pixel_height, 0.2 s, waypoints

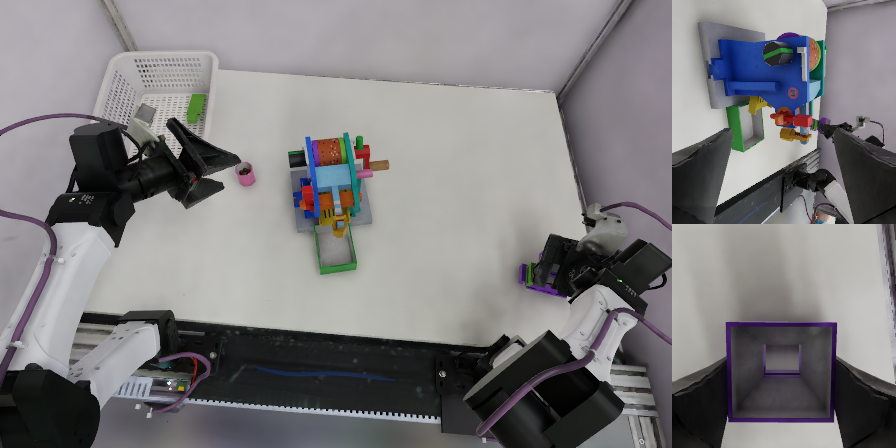R 450 762 290, 18 73 67, 97 1 -26, 74. L -188 596 412, 63 39 67, 50 -87 3, 84. Camera 829, 1 89 46, 100 -1 0

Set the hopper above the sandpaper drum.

R567265103502500498459 L223171233500500500501
